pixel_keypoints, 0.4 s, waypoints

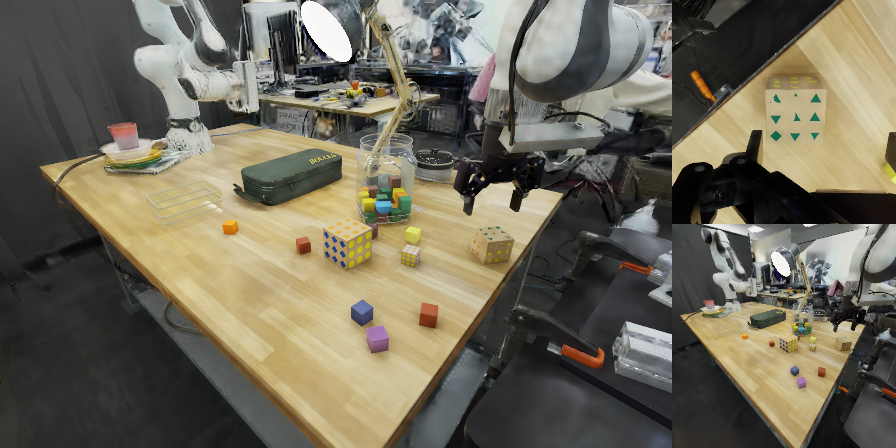R 289 -22 622, 2 87 49, -99 8 -10, 87. Camera 394, -3 -87 -49

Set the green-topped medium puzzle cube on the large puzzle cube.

R671442558684522554630531551
